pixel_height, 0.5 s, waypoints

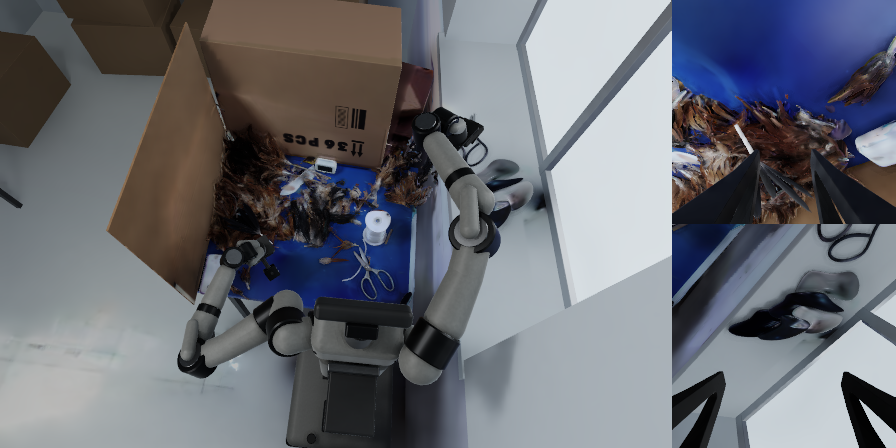R 357 872 683, 38 92 9, 67 -35 65, 89. L -255 1279 551, -9 95 31, -82 11 -56, 39. Camera 1392, 1 89 46, 100 -1 0

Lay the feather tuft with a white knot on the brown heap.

R459153520500500500500 L244281054488540509499
